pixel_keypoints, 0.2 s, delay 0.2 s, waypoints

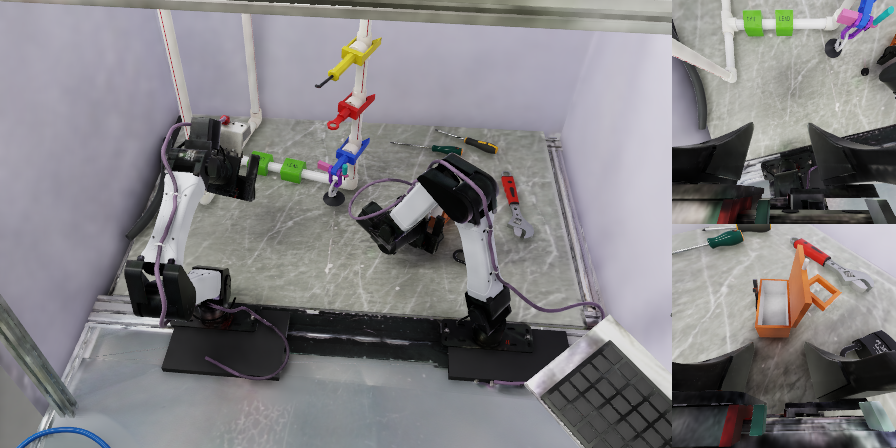R 234 10 1541, 64 -33 69, 75 44 -49, 81. L -229 -78 1346, 24 -1 97, 95 23 -23, 87. Camera 1165, -1 -68 -74

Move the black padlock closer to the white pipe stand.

R565518464576489469607508467 L375444500421457500377439500
